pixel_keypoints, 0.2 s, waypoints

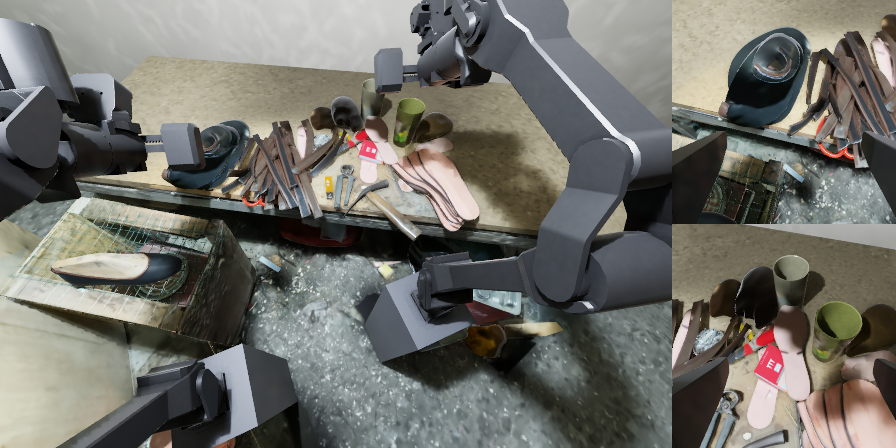R 151 -277 488, -9 -30 95, 99 -11 7, 85. L -290 -121 415, -11 -29 95, 99 -7 9, 80. Camera 555, 0 -52 -86

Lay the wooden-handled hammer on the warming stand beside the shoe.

R659257500602281516658289484 L357388645424407594380388632
